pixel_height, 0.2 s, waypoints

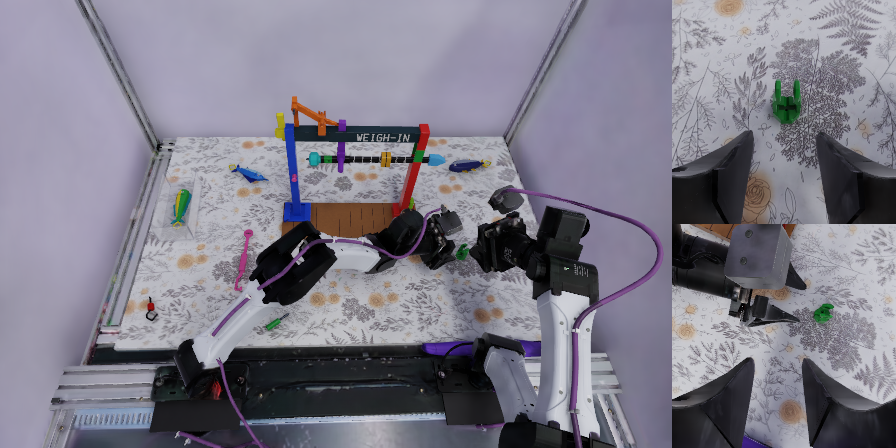R 324 689 423, -32 58 74, 91 -3 42, 38. L 312 843 513, 93 26 25, 26 -1 -97, 48. Camera 899, 2 82 57, 100 -2 0

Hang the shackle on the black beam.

R480248210499500502501 L450248060501501499499
